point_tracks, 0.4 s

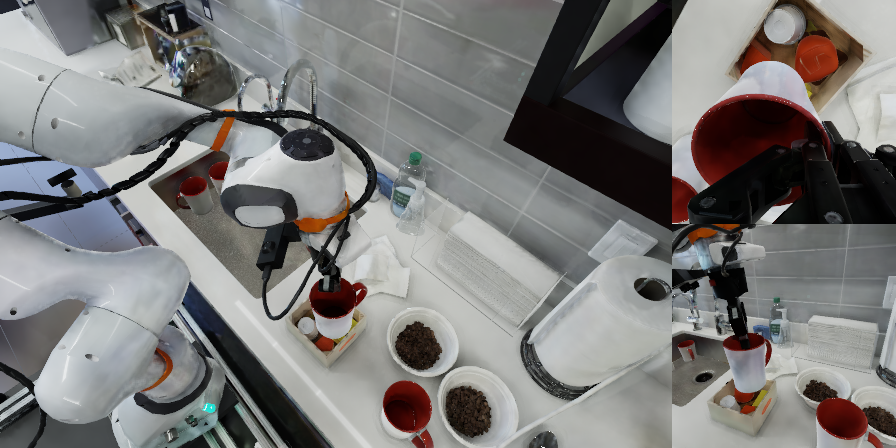R -1 119 761, 10 66 75, 14 -75 65, 8. Camera 1047, 0 -61 -79
0: (328.6, 246.7, 0.672)
1: (334.2, 290.5, 0.752)
2: (336.3, 278.2, 0.770)

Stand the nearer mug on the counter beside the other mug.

0: (340.0, 277.0, 0.641)
1: (343.1, 317.4, 0.724)
2: (345.8, 308.1, 0.737)
